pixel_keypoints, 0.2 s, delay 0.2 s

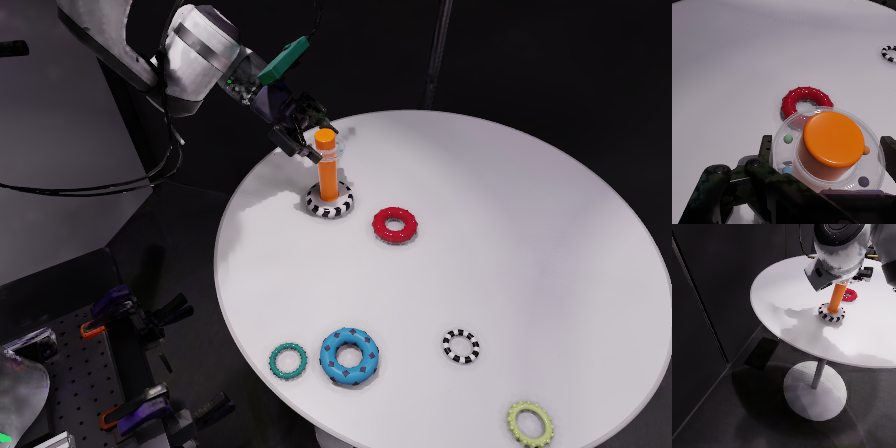R -15 -150 847, 76 61 22, -34 67 -65, 84. Camera 691, 0 -67 -74

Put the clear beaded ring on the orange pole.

R450373570500412553489441588
